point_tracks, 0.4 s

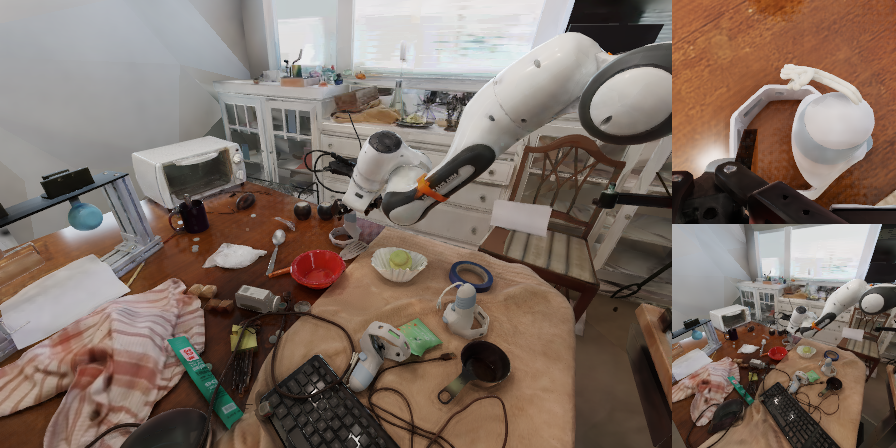R 51 -25 930, -17 45 88, 95 -18 27, 88. Camera 555, -1 -85 -52
0: (361.3, 196.3, 0.824)
1: (335.9, 219.1, 0.915)
2: (367.5, 213.4, 0.945)

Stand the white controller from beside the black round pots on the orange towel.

0: (357.8, 198.5, 0.838)
1: (333.4, 220.9, 0.929)
2: (364.8, 215.3, 0.957)
